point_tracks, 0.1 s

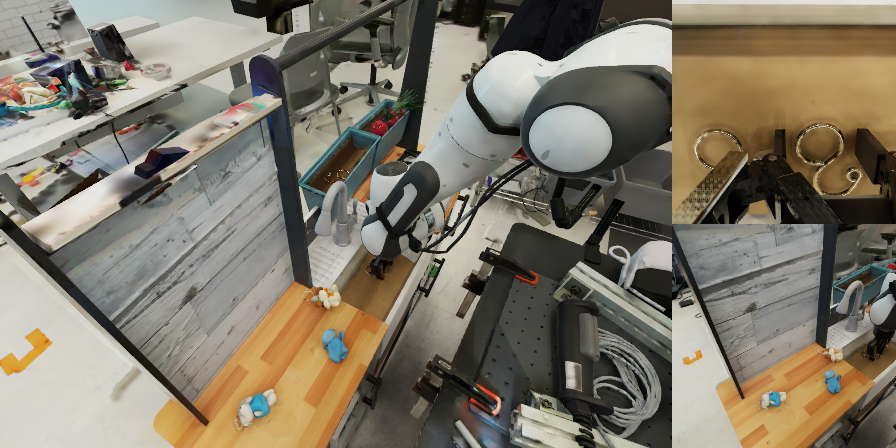R 137 126 958, 6 71 70, -50 63 -59, 55. Camera 800, 0 -70 -71
0: (386.6, 239.9, 0.874)
1: (390.4, 259.8, 0.980)
2: (379.2, 278.5, 0.936)

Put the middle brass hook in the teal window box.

0: (387.6, 240.5, 0.874)
1: (388.3, 265.2, 0.968)
2: (383.3, 273.8, 0.948)
